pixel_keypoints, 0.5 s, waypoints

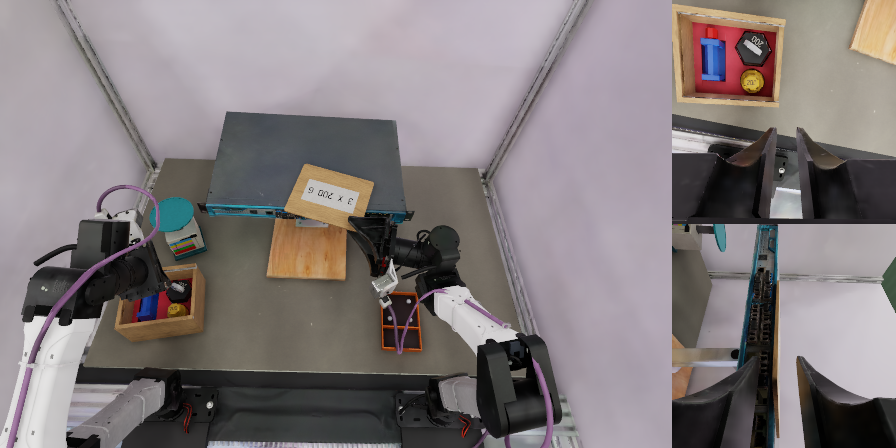R 36 8 801, -98 -19 3, 7 -51 -86, 35. L -353 117 750, -3 -2 100, 96 -29 3, 19. Camera 964, 3 -57 -82

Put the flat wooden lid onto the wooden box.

R566519507511510506513493513 L295605500334583500317590500
